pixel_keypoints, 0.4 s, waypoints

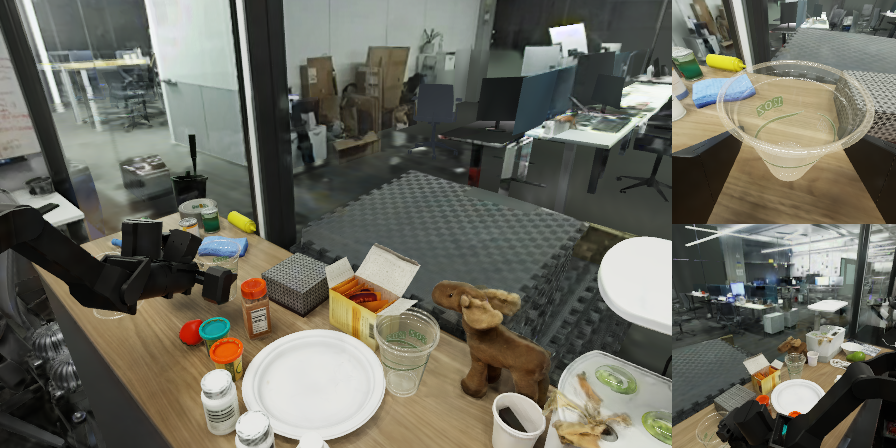R -242 96 814, 44 0 90, 88 19 -43, 86. Camera 510, -1 -90 -44

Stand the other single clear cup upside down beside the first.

R337582511364562509404580510
